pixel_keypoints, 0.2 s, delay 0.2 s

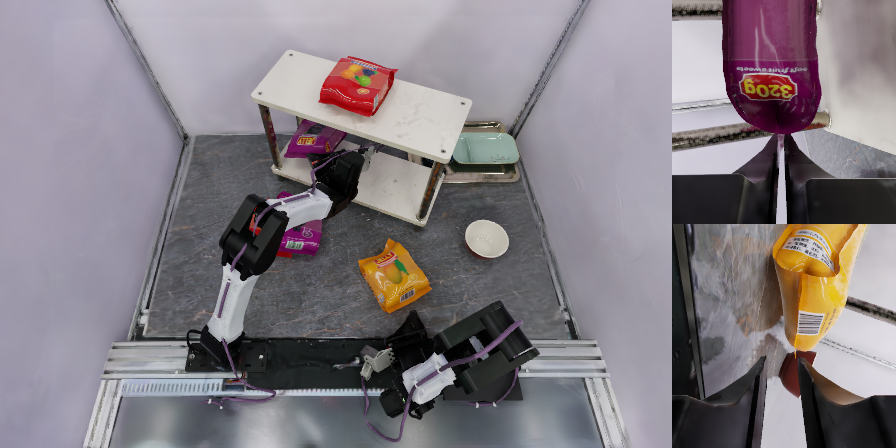R 192 241 934, -18 -58 79, -22 -76 -61, 26. L -67 -191 1042, -32 -67 67, 19 64 74, 2. Camera 973, -3 -50 -87

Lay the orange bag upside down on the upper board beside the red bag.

R583683522566636522563616517 L491448531479413524478408530
